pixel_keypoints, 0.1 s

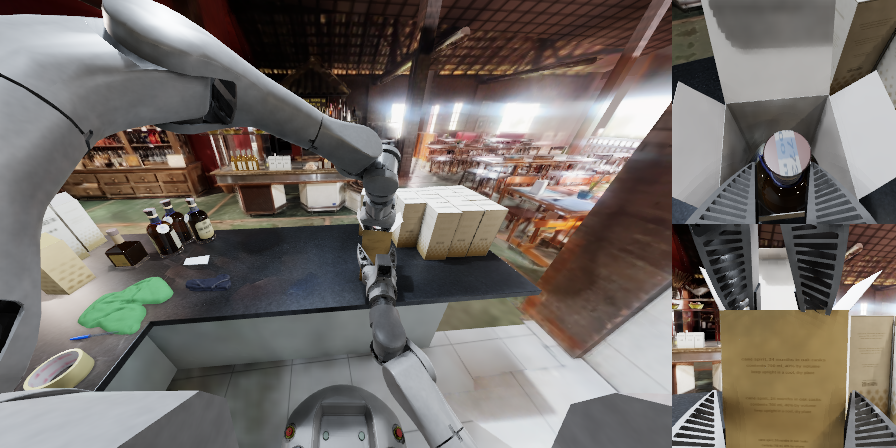R 147 91 700, 10 -49 86, 99 5 -9, 112. L 147 26 687, 16 41 90, 97 12 -22, 45. Base. Camera 599, -1 -87 -50

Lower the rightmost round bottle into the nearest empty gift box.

R542570500523535499555538501 L541485452551508459529504465 B500500500
